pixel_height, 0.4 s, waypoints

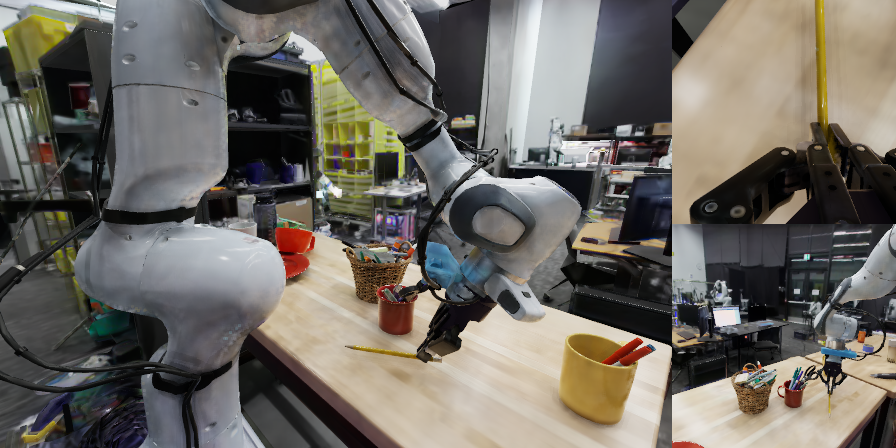R 157 365 508, -47 87 15, 27 -1 96, 6. Camera 409, 0 24 97, 100 0 0

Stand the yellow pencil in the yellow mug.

R534318160482539468494
